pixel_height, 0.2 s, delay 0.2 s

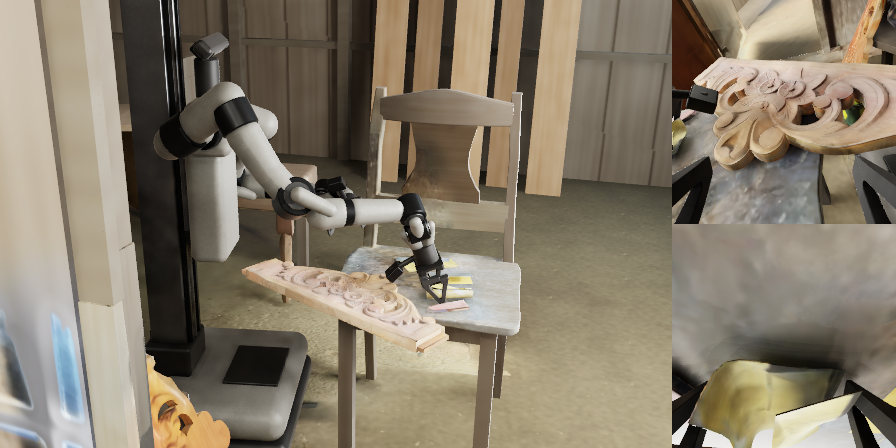R 256 814 1735, 34 94 0, -3 1 100, 83. L 26 716 1931, -7 26 -96, -94 31 15, 89. Camera 827, 0 34 94, 100 0 0

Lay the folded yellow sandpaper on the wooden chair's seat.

R438291014501501499477 L346228111500500500500
